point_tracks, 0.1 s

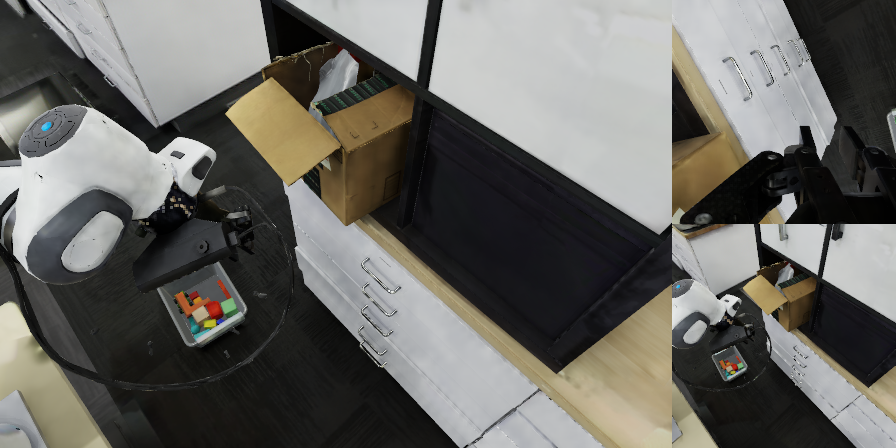R -153 41 735, 36 39 84, -90 37 22, 26. Camera 815, -3 -57 -82
0: (193.6, 220.0, 0.633)
1: (253.0, 244.7, 0.730)
2: (228.4, 255.1, 0.740)

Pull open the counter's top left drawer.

0: (222.3, 228.9, 0.672)
1: (276.3, 246.6, 0.770)
2: (253.8, 260.7, 0.778)
